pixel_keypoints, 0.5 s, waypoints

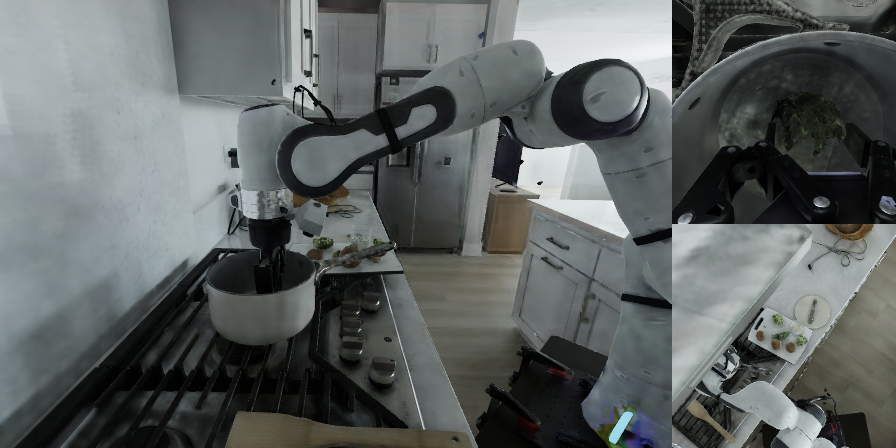R -118 142 625, 1 95 31, -3 31 -95, 63. Camera 421, 2 -95 -30

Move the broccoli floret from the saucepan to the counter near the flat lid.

R442535514448608499440635526
